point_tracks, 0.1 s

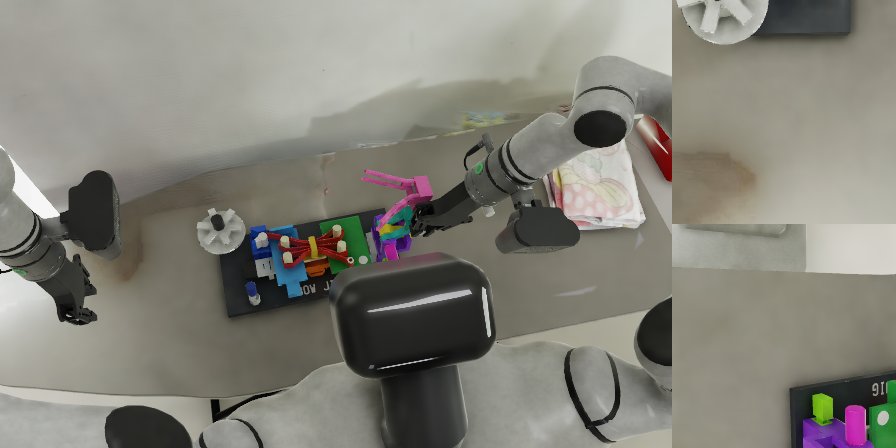R 125 7 835, -42 38 82, -89 -1 -46, 13. L -340 107 781, 0 48 88, 22 86 -47, 32. Camera 870, 0 -48 -88
0: (473.0, 193.6, 0.736)
1: (431.2, 228.8, 0.842)
2: (412.4, 228.6, 0.827)
10: (48.1, 266.1, 0.676)
11: (87.1, 320.4, 0.769)
12: (86.5, 285.2, 0.794)

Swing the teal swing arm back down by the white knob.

0: (475.8, 194.9, 0.741)
1: (428.6, 230.1, 0.843)
2: (417.6, 229.7, 0.834)
10: (48.0, 266.0, 0.676)
11: (87.1, 320.3, 0.769)
12: (86.6, 285.2, 0.793)
